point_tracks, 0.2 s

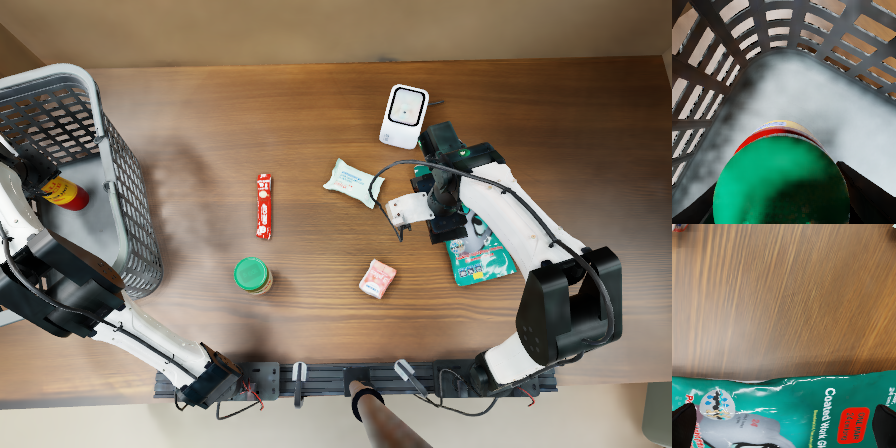R 193 -15 854, -1 28 96, -27 -92 27, 93. L -584 -87 827, -32 -2 95, 66 -72 21, 46. Camera 912, 0 -31 -95
0: (446.7, 196.2, 0.739)
1: (440.8, 242.6, 0.839)
2: (422.1, 191.2, 0.869)
10: (13.8, 174.2, 0.714)
11: (51.9, 168.2, 0.834)
12: (24.9, 191.8, 0.820)

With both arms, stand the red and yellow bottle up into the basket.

0: (444.6, 199.9, 0.752)
1: (441.5, 247.5, 0.848)
2: (421.3, 197.3, 0.883)
10: (17.5, 176.9, 0.720)
11: (53.3, 174.0, 0.840)
12: (30.4, 193.8, 0.828)
